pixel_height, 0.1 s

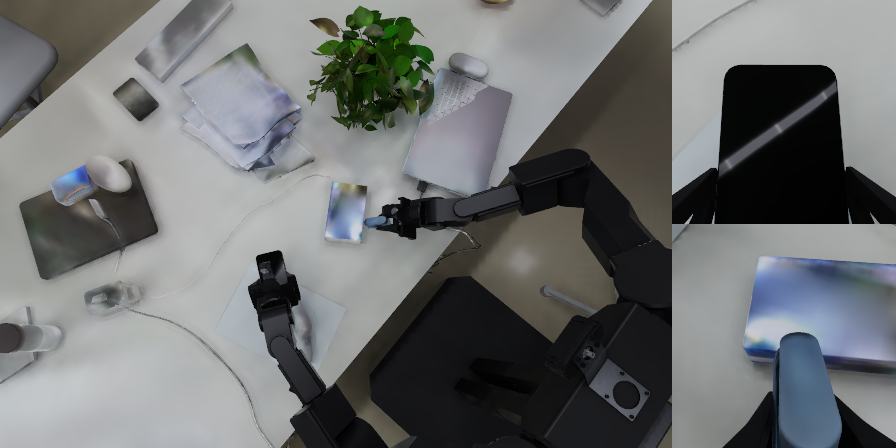R 122 1159 302, -75 66 3, 2 -1 100, 28. L -159 1142 147, -16 76 63, 97 0 24, 71. Camera 1244, 0 97 25, 100 0 0

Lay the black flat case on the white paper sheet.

R370218085499502500484 L261291097498498499484
